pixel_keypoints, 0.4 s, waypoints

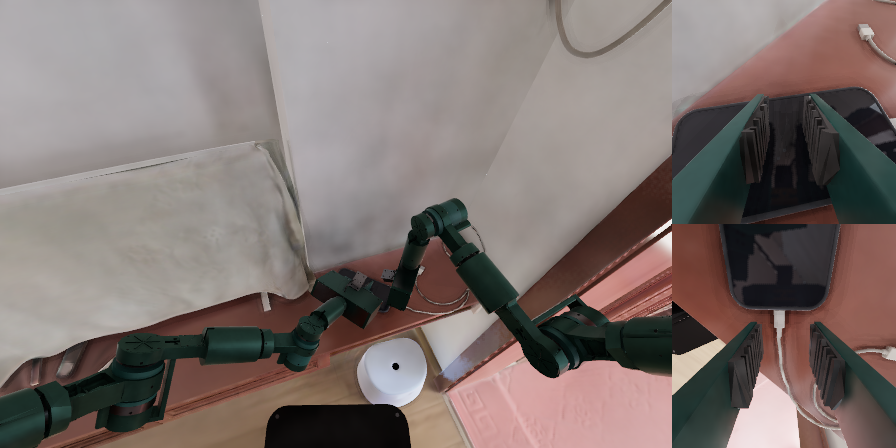R 167 186 840, 1 61 79, 39 -73 56, 32. L 79 162 877, 43 -13 89, 83 45 -34, 23. Base. Camera 832, -1 -61 -79

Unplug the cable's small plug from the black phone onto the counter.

R570572499561617502566595496 L511610501533594503523584500 B500500498
